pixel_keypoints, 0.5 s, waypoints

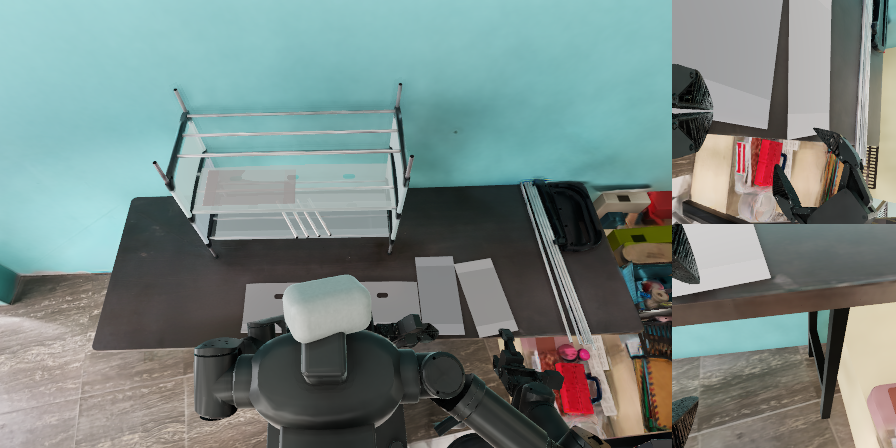R 551 404 1360, 9 -22 97, -8 97 23, 92. L 336 366 1336, 86 11 50, 18 85 -49, 0. Camera 1360, -2 -50 -87

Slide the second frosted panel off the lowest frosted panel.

R676708497666659499662699497 L571664502599667503597658503
